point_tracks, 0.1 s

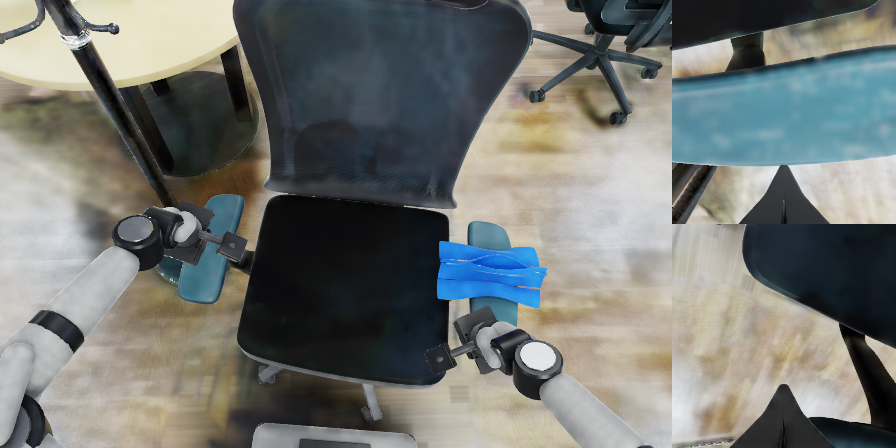R 258 228 922, 0 32 95, -37 -88 29, 0. L -266 43 939, -2 33 94, -32 89 -32, 0. Camera 1123, 1 -48 -88
0: (491.5, 338.0, 0.808)
1: (474.5, 349.0, 0.919)
2: (469.8, 338.9, 0.925)
10: (181.0, 225.7, 0.826)
11: (196.3, 250.8, 0.936)
12: (200.6, 241.4, 0.943)

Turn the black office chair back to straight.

0: (493.8, 335.3, 0.808)
1: (476.7, 345.3, 0.920)
2: (471.9, 335.3, 0.925)
10: (181.0, 225.7, 0.826)
11: (196.4, 250.8, 0.936)
12: (200.6, 241.4, 0.943)
